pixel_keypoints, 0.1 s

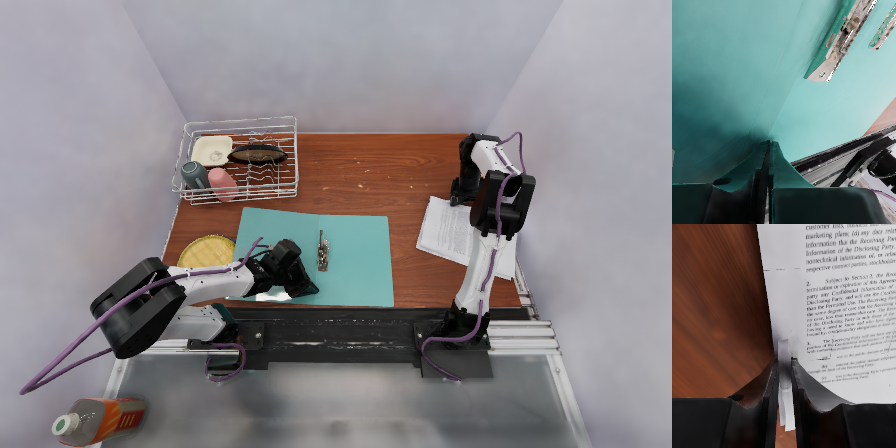R 411 -73 987, 28 60 75, -36 79 -50, 8. L -64 191 854, 50 22 84, 76 -58 -30, 0. Camera 854, 0 -48 -88

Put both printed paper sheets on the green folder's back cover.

R623423482621457484620463490 L453595506481595506475600506
